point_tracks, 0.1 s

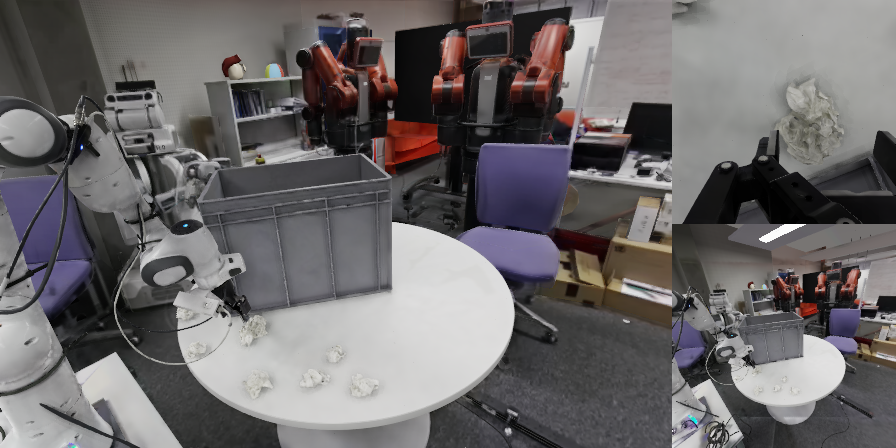R -294 273 1024, 18 79 59, -91 -9 40, 74. Camera 745, -7 -91 -40
0: (220.3, 289.6, 0.953)
1: (248.6, 320.7, 1.005)
2: (223.0, 314.4, 1.042)

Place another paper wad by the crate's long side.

0: (222.0, 289.8, 0.959)
1: (249.6, 320.9, 1.011)
2: (224.0, 314.5, 1.048)
